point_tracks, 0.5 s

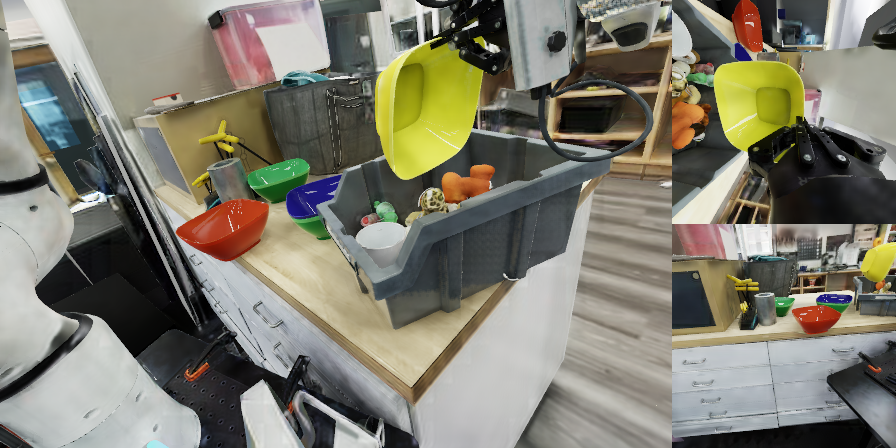R 142 -248 416, -49 -14 86, -34 -88 -33, 3. Camera 357, -22 -86 -46
0: (534.3, -5.0, 0.313)
1: (443.2, 48.8, 0.420)
2: (439.5, 30.6, 0.412)

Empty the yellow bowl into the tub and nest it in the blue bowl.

0: (557.8, 12.8, 0.311)
1: (456.3, 53.0, 0.412)
2: (454.5, 35.8, 0.404)
